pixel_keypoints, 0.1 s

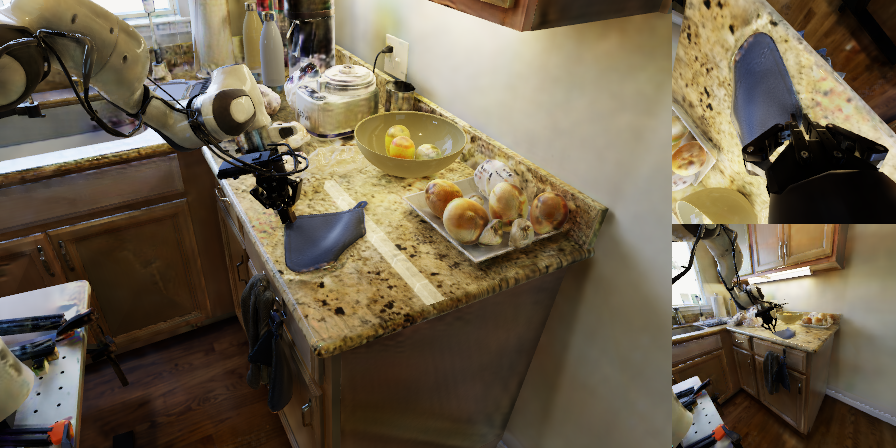R -110 -16 1097, 32 88 36, -87 12 47, 18. Camera 655, 0 -81 -59

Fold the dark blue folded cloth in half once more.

R433419501456490505449491497
